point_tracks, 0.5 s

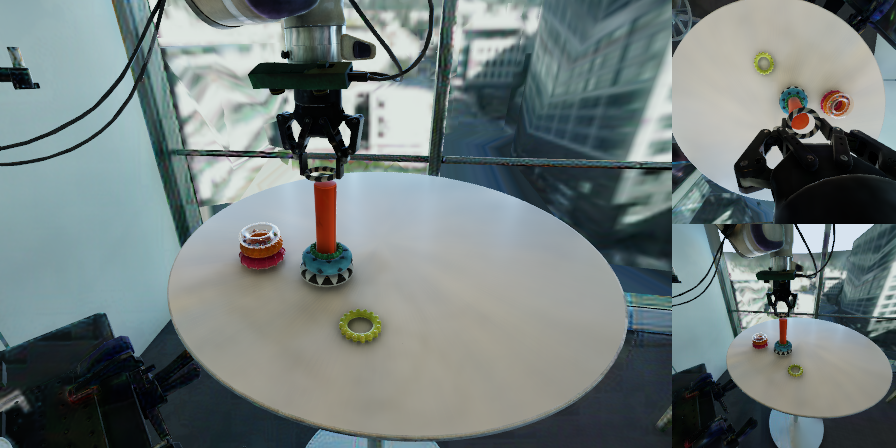R -25 -89 611, 2 88 47, -95 -13 29, 61. Camera 420, -3 -88 -47
0: (318.3, 98.5, 0.555)
1: (344.3, 174.1, 0.599)
2: (299.8, 170.0, 0.623)

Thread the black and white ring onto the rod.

0: (322.5, 103.0, 0.559)
1: (341.9, 177.0, 0.607)
2: (309.1, 174.0, 0.624)
